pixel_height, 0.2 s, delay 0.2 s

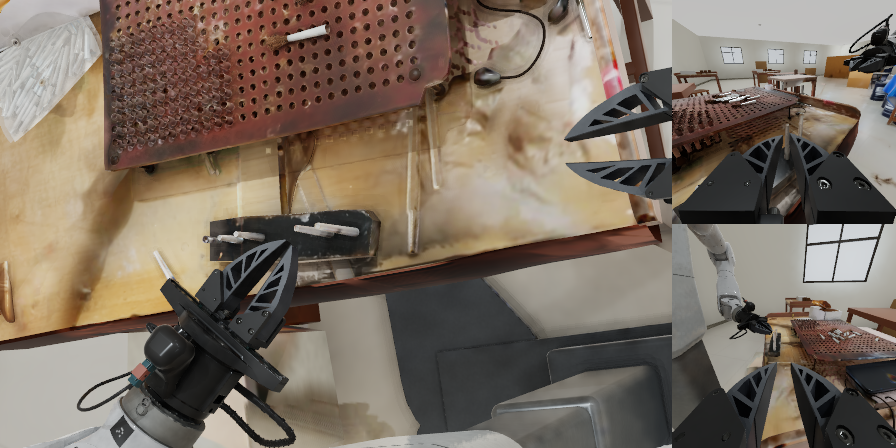R -106 568 101, -98 21 -2, -2 1 100, 17. L -386 633 43, 56 22 80, 82 0 -57, 18. Camera 709, -46 88 9, 89 47 0

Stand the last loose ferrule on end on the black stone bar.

R590151141500500500501 L218245097474499518501
